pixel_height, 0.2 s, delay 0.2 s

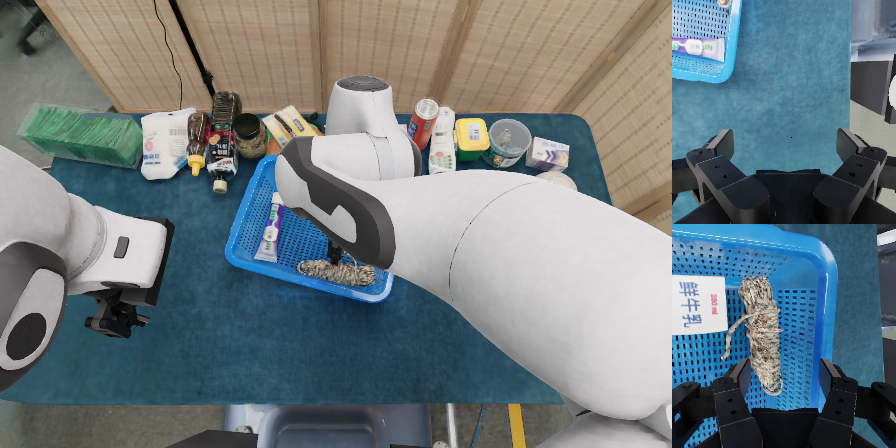R 5 693 231, -9 92 -37, -22 -38 -90, 56. L -263 529 117, -1 100 0, -7 0 -100, 85. Camera 843, 0 93 37, 100 0 0

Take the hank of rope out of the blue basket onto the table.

R336247147497502502499
